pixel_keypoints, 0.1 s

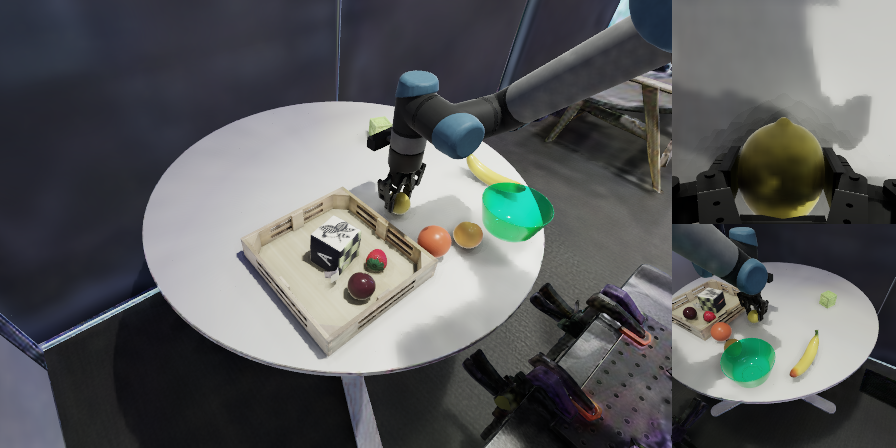R 151 -56 879, -1 72 69, 78 -43 45, 48. Camera 606, 1 -71 -70

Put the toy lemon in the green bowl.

R573387472562455485569449465
